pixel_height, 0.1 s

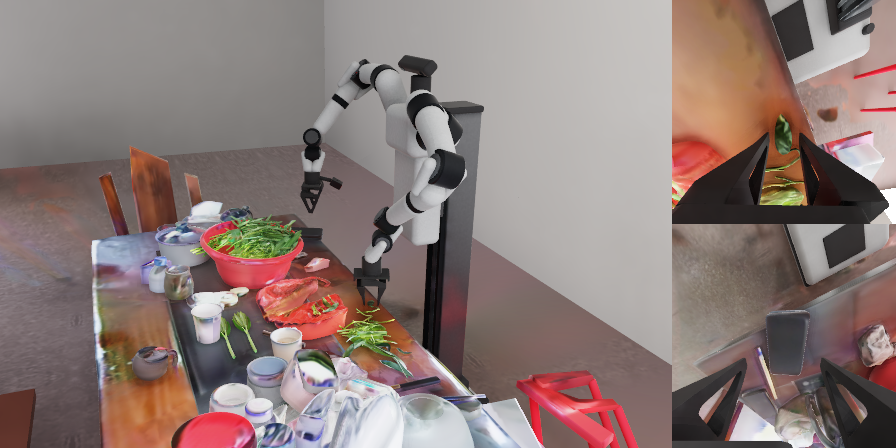R -86 741 2221, 0 100 1, -10 1 -99, 89. L 102 845 1665, 1 100 -1, 100 -1 -5, 36. Camera 860, 0 34 94, 100 0 0

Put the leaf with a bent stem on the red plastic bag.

R312206119500500500501 L371302012501500500464
